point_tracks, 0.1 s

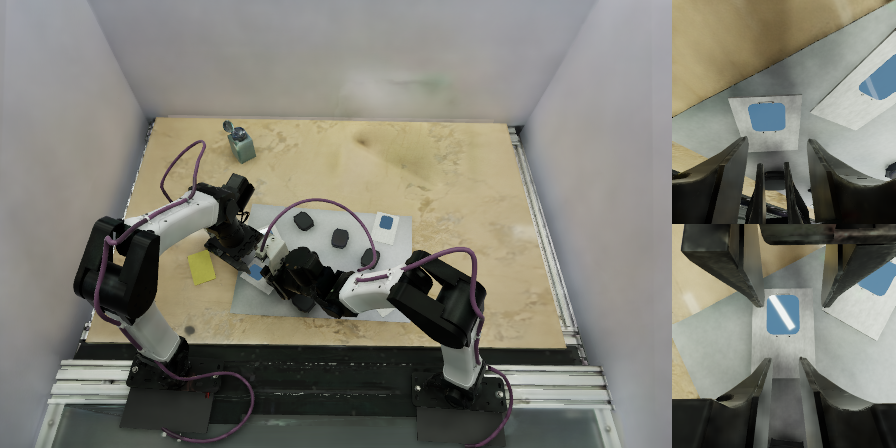R -151 126 992, -75 -15 64, 53 -72 45, 25. L -204 90 1010, 2 48 88, 56 -74 39, 48. Camera 966, 2 -50 -86
0: (308.1, 289.5, 0.915)
1: (266.8, 284.2, 0.982)
2: (277.9, 269.6, 1.002)
10: (240.9, 238.8, 0.904)
11: (260.8, 250.4, 1.023)
12: (243.1, 271.8, 0.996)

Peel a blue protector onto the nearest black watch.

0: (306.5, 291.3, 0.924)
1: (265.0, 284.2, 0.989)
2: (276.1, 269.8, 1.008)
10: (242.6, 242.9, 0.915)
11: (260.2, 254.8, 1.034)
12: (242.7, 276.0, 1.005)
